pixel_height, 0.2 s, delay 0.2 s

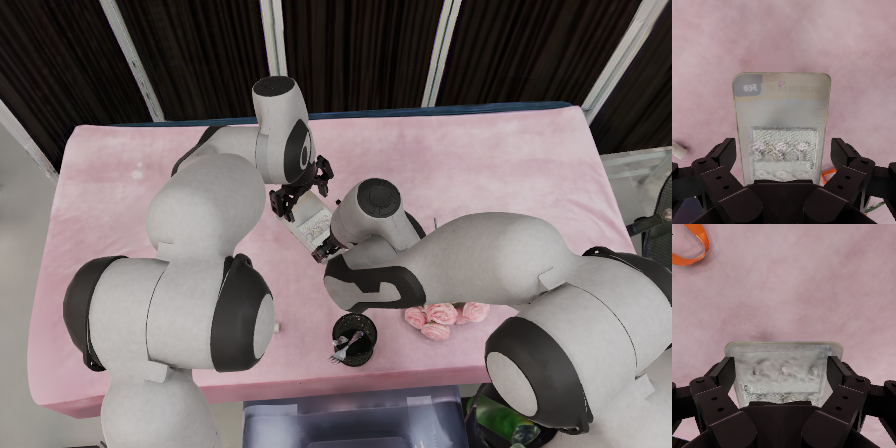R -9 1036 510, -21 95 23, -75 0 -66, 79. L -73 999 580, 11 99 -13, 74 0 67, 85. Camera 1158, -1 88 47, 100 1 0

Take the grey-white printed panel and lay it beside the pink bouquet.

R353248123500498500460 L282194201505501504501
